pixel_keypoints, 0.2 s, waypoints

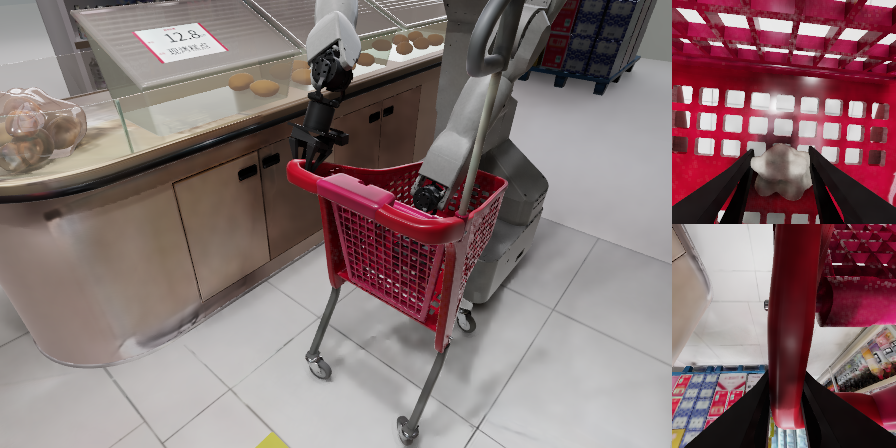R -70 -115 894, -29 93 21, 77 36 -52, 25. L 185 128 1096, -21 92 33, -81 -36 47, 54. Base. Camera 1116, 0 -83 -56

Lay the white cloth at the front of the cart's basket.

R484339500461417498474424502 L582511493559565492581581495 B500500500
